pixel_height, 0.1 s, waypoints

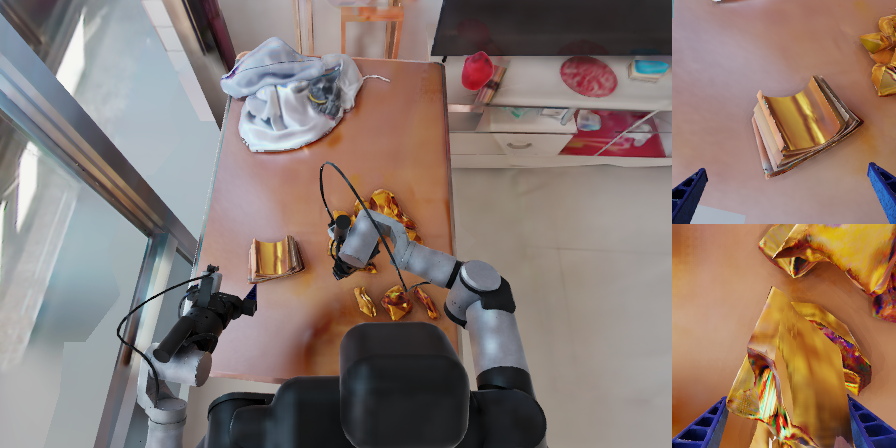R 28 1171 364, -11 99 10, 82 3 57, 73. L -274 1041 289, 21 58 79, 97 -3 -24, 103. Camera 1258, -2 92 39, 100 2 0

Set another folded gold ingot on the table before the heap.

R342285086500479500498
